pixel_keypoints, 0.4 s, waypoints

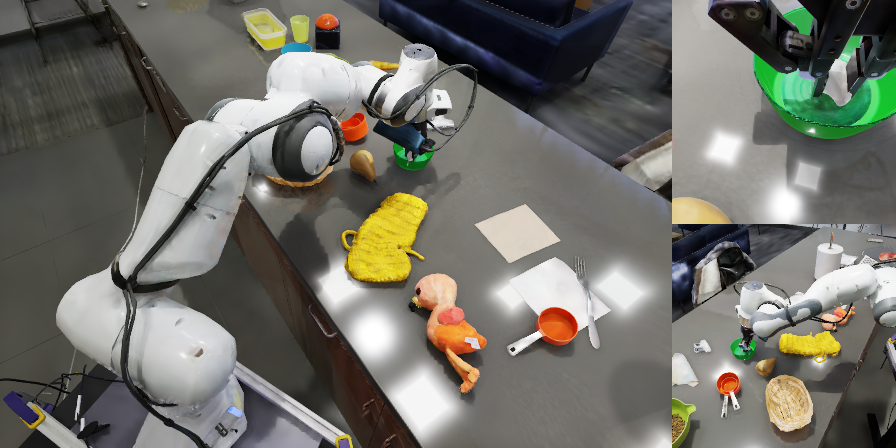R 219 -204 1121, 12 49 87, 75 52 -40, 21. Camera 781, 0 -63 -78

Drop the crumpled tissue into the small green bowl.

R578354509573393505578398512
